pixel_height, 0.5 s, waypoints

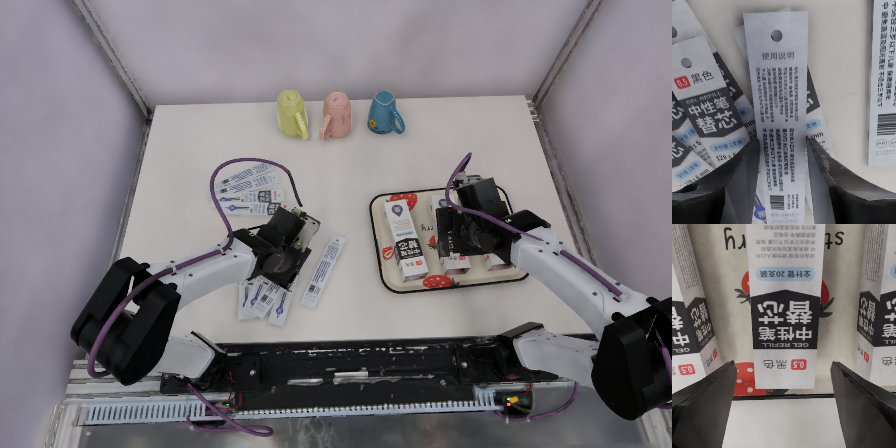R 260 820 367, -3 88 48, 100 -1 8, 72. L -134 884 324, 13 94 31, 85 5 -53, 34. Camera 907, -1 89 46, 100 1 0

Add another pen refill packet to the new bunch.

R459245086500500500501 L291263077499495498495
